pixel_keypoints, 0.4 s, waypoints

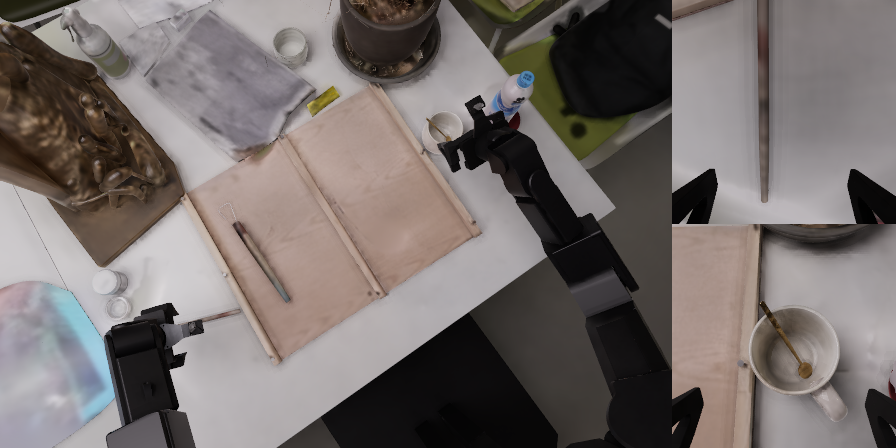R 271 -192 978, -35 -38 86, 85 -52 11, 99. L -333 232 945, 17 13 98, 26 95 -17, 79. Camera 1065, 0 -18 -98

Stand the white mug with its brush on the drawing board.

R660385503600390501646344503 L310673506348698507338624505
